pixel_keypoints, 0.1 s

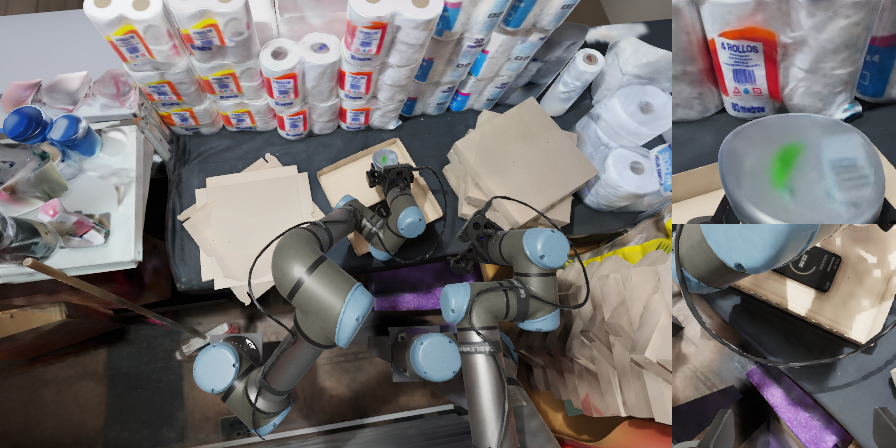R 329 60 981, -22 3 97, 61 -77 17, 88. L 160 -196 1213, -14 -66 74, 99 -13 7, 78. Camera 1205, 3 -29 -96

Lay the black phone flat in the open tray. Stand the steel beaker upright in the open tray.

R650536500611557500633510500 L557443502556411501539413503
